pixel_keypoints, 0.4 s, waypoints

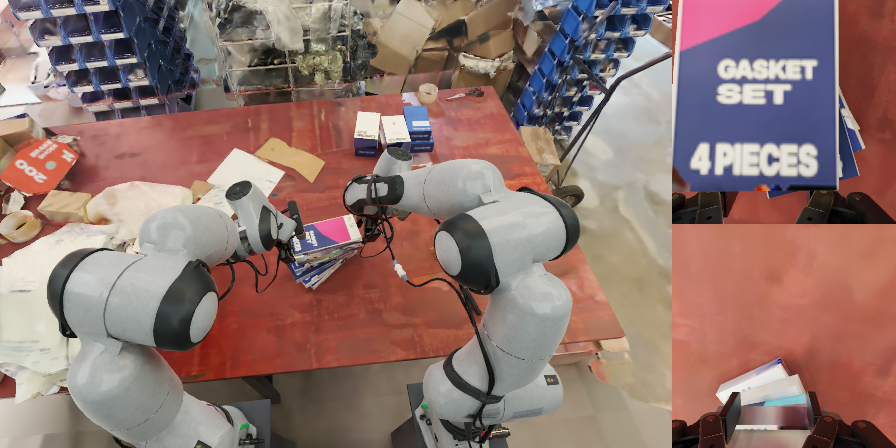R 83 33 1179, -22 61 76, 29 79 -55, 60. L -145 90 1144, 26 49 83, 28 79 -55, 58. Camera 1090, -2 -56 -83

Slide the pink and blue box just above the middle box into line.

R522479496507503493515528498 L443519476463560477455526481
